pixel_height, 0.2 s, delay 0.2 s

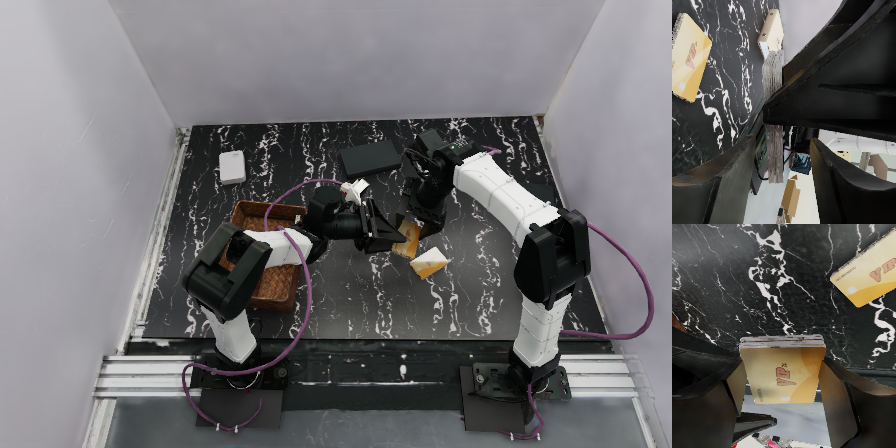R 148 822 476, -24 97 6, 93 25 -28, 54. L 113 819 446, 96 24 15, 25 -97 -7, 42. Camera 966, -2 86 51, 100 3 0

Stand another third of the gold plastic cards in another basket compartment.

R410228144500500500486 L396242143499500501501
